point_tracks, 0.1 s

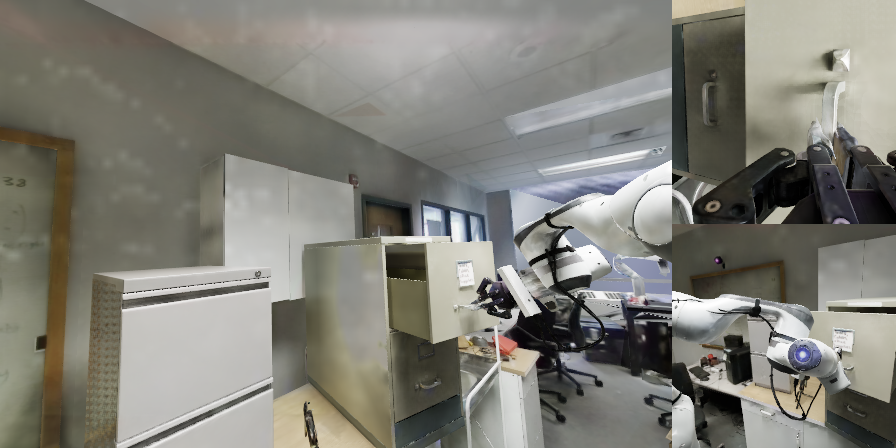R 444 263 868, -59 54 60, -26 -83 49, 12. Camera 729, -3 -99 10
0: (511.4, 291.8, 0.796)
1: (477.2, 311.2, 0.860)
2: (472.1, 301.3, 0.876)

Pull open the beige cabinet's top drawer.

0: (548.4, 296.3, 0.714)
1: (506.2, 315.0, 0.782)
2: (502.3, 308.1, 0.792)
